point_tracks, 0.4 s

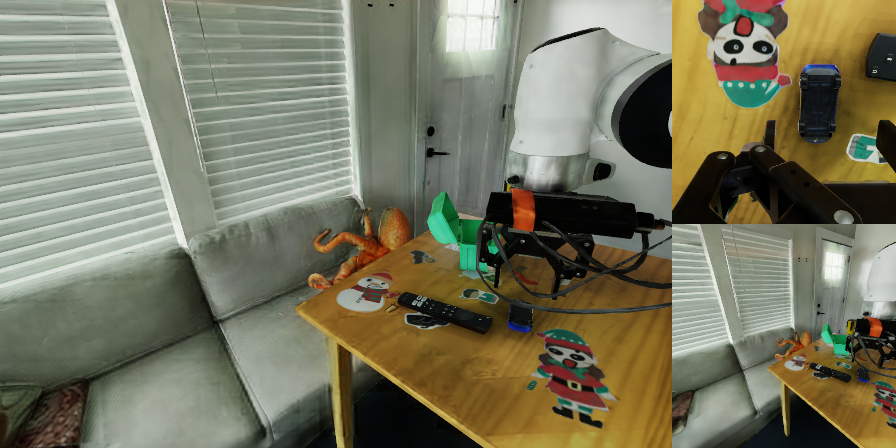R 293 100 507, 9 91 40, -87 -12 48, 73. Camera 374, -9 -92 -38
0: (536.2, 217.3, 0.459)
1: (560.1, 295.2, 0.485)
2: (491.4, 282.3, 0.529)

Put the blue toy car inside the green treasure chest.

0: (531.9, 235.0, 0.468)
1: (548.0, 309.8, 0.496)
2: (495.9, 298.4, 0.532)
